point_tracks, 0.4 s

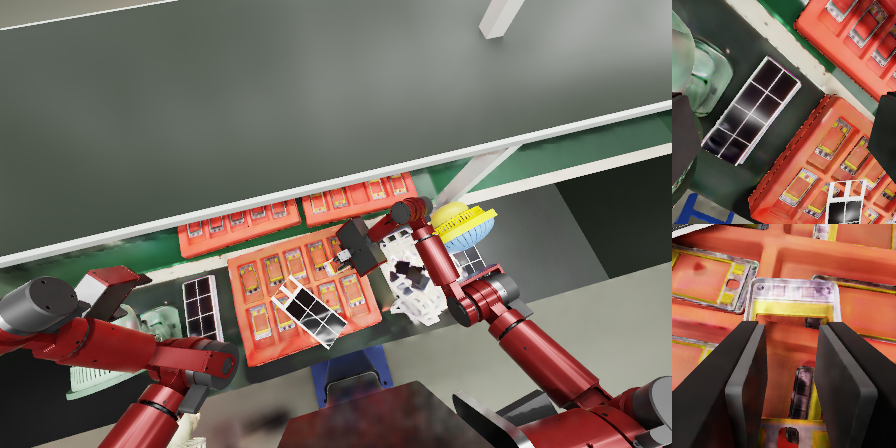R 14 119 806, -53 53 66, -48 -83 29, 21. L -460 160 584, -8 5 100, 57 -82 9, 78. Camera 904, 0 -31 -95
0: (363.8, 243.8, 0.726)
1: (343.7, 268.3, 0.800)
2: (337.3, 256.8, 0.811)
10: (83.5, 310.4, 0.464)
11: (144.6, 277.3, 0.588)
12: (116.7, 314.1, 0.579)

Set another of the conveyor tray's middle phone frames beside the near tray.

0: (366.1, 251.4, 0.730)
1: (350.5, 281.3, 0.792)
2: (339.4, 269.9, 0.803)
